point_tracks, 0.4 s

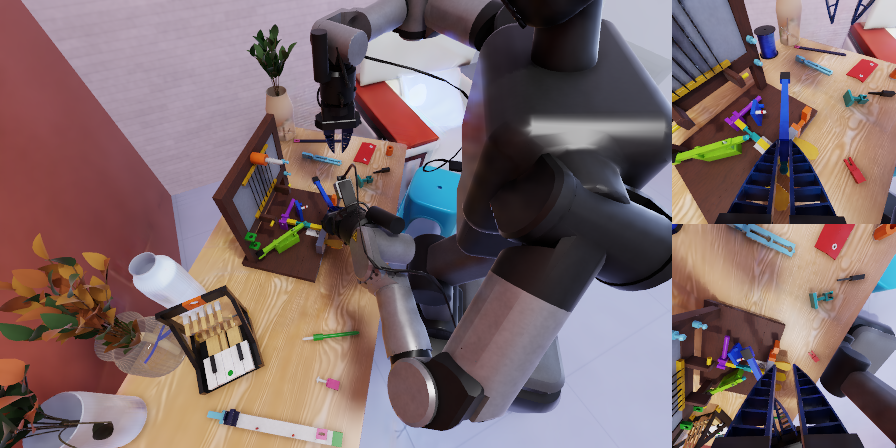R 7 -222 832, 1 59 81, 99 -9 5, 21. L -6 -38 806, -35 -31 89, 92 -31 25, 12. Camera 796, -1 -56 -83
0: (338.0, 113.1, 0.735)
1: (331.5, 150.2, 0.831)
2: (345.1, 149.1, 0.833)
10: (350.2, 223.5, 0.700)
11: (338.9, 209.1, 0.810)
12: (328.8, 212.4, 0.802)

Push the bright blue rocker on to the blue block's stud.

0: (337.9, 113.0, 0.735)
1: (331.4, 150.1, 0.831)
2: (345.2, 149.0, 0.833)
10: (342.0, 208.2, 0.692)
11: (329.8, 197.1, 0.802)
12: (323.4, 199.2, 0.797)
